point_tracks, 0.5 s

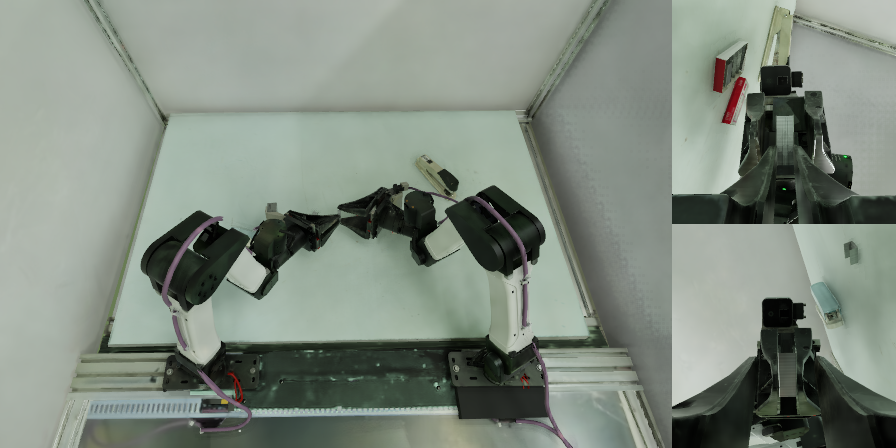R 22 -26 908, -86 -32 39, 3 74 67, 41. L -8 -10 894, 60 -56 58, -3 -73 -68, 12. Camera 867, -1 -48 -88
0: (389.8, 229.1, 0.861)
1: (344.7, 203.8, 0.888)
2: (345.2, 222.6, 0.928)
10: (300.3, 249.5, 0.825)
11: (332.5, 215.0, 0.883)
12: (332.9, 224.7, 0.904)

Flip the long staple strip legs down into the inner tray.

0: (388.8, 228.6, 0.863)
1: (344.0, 202.7, 0.889)
2: (344.3, 221.7, 0.931)
10: (300.2, 249.6, 0.825)
11: (332.5, 215.9, 0.885)
12: (332.9, 224.5, 0.904)
